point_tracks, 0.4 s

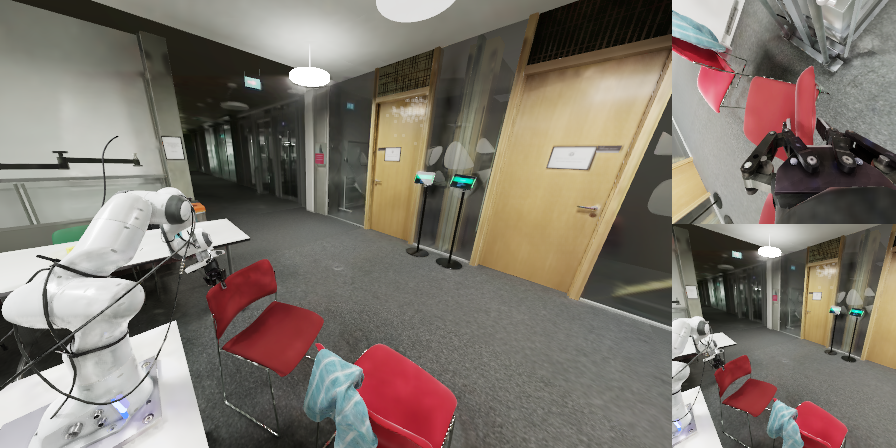R -629 351 1155, 39 92 -1, -90 38 23, 49. Camera 1439, 2 -95 -30
0: (212.0, 268.2, 1.156)
1: (225.4, 286.5, 1.148)
2: (215.7, 290.5, 1.163)

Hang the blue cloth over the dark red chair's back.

0: (208.6, 258.1, 1.150)
1: (224.8, 275.4, 1.137)
2: (209.5, 281.7, 1.161)
